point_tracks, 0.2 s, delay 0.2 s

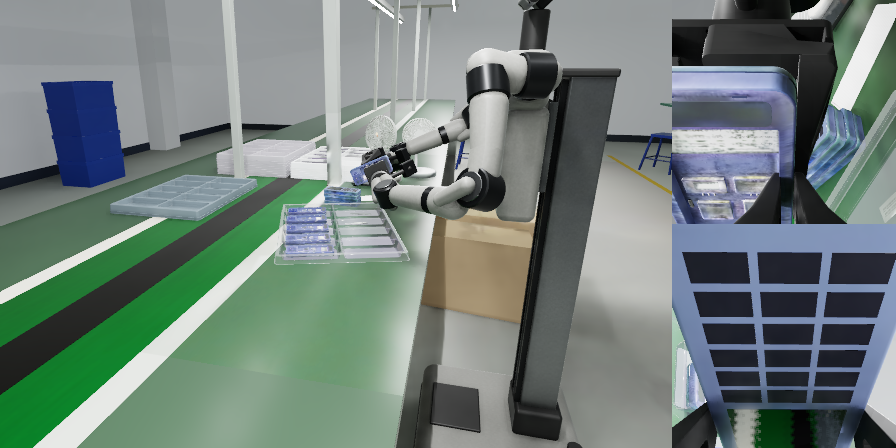R 101 -165 1464, -51 40 -76, -41 -89 -19, 55. L 131 -146 1436, 1 -21 98, 41 89 19, 5. Camera 477, 0 -95 -32
0: (384.3, 160.6, 1.556)
1: (372.5, 182.5, 1.471)
2: (363.2, 161.0, 1.457)
10: (381.3, 181.9, 1.319)
11: (379.7, 180.8, 1.439)
12: (376.5, 173.3, 1.434)

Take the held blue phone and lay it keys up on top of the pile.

0: (384.2, 160.5, 1.556)
1: (369.9, 176.5, 1.467)
2: (365.7, 166.8, 1.461)
10: (381.2, 182.2, 1.319)
11: (380.7, 182.8, 1.440)
12: (375.6, 171.0, 1.432)
